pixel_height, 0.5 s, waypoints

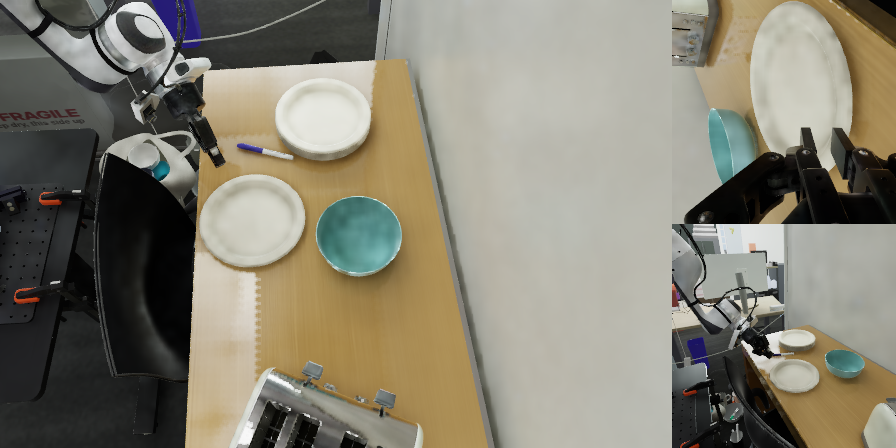R -248 860 597, 48 52 -71, -30 86 43, 21. Camera 930, 1 89 46, 100 -1 0

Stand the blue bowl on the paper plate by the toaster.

R297179115556486545514
